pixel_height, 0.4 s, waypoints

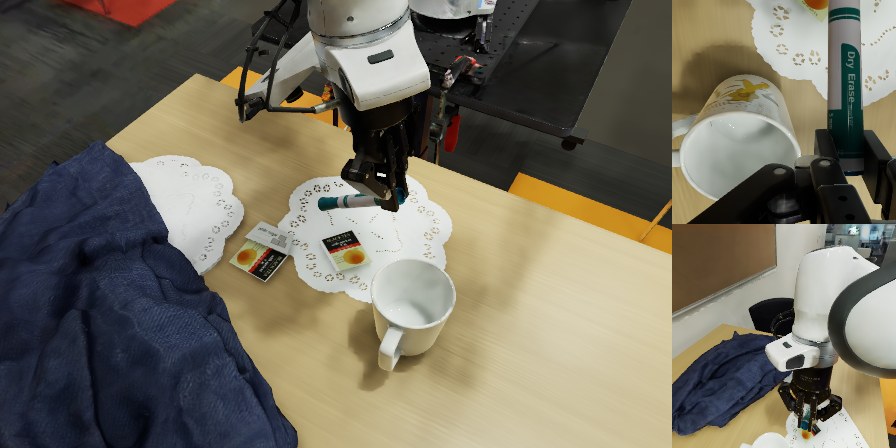R 62 458 435, 21 97 -9, 51 -3 86, 19. Camera 615, -1 76 65, 100 1 0

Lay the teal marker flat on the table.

R337147106520498542481
